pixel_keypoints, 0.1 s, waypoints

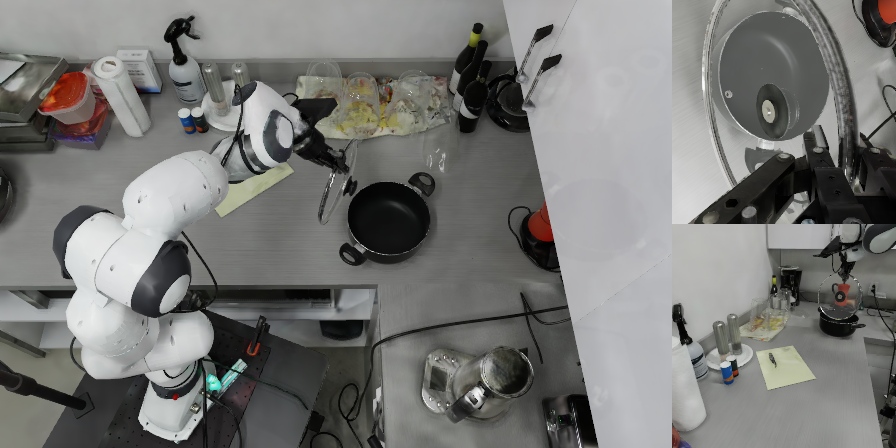R 15 -135 1320, 59 38 71, 72 13 -68, 17. Camera 1474, 0 -45 -89

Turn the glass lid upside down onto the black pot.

R487374478505412482510416493
